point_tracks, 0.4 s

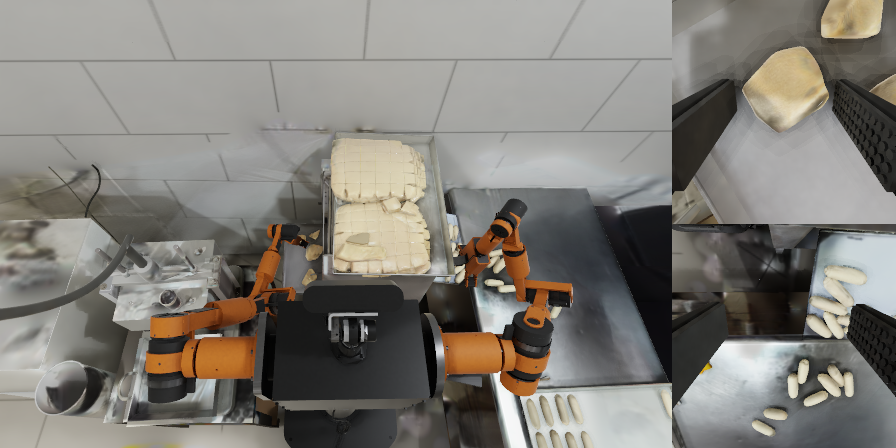R 406 162 1224, -3 46 89, -3 -89 46, 72. L -162 71 1663, 21 14 97, 85 46 -25, 61. Camera 1492, 1 -50 -87
0: (472.5, 259.7, 1.117)
1: (462.2, 287.1, 1.202)
2: (457.2, 260.4, 1.245)
10: (290.8, 237.1, 1.546)
11: (307.3, 244.2, 1.652)
12: (292.2, 235.7, 1.673)

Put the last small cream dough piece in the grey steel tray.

0: (473.1, 259.9, 1.117)
1: (462.9, 287.3, 1.202)
2: (457.8, 260.6, 1.245)
10: (291.0, 236.7, 1.546)
11: (307.9, 244.0, 1.651)
12: (292.3, 235.1, 1.673)
